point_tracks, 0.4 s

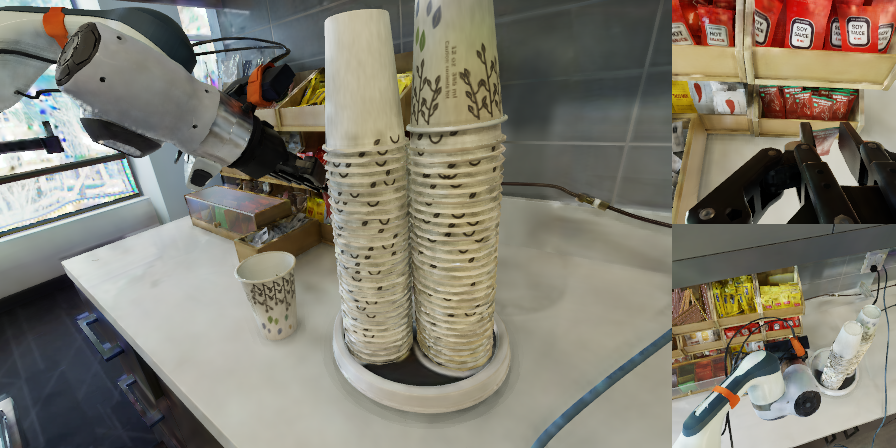R -25 -66 553, 64 29 72, 71 14 -69, 25. Camera 341, -11 -92 -38
0: (264.4, 153.8, 0.467)
1: (312.1, 184.3, 0.568)
2: (330.3, 185.9, 0.537)

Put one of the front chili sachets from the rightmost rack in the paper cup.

0: (236.0, 141.4, 0.412)
1: (291.0, 185.4, 0.510)
2: (306.0, 188.2, 0.487)
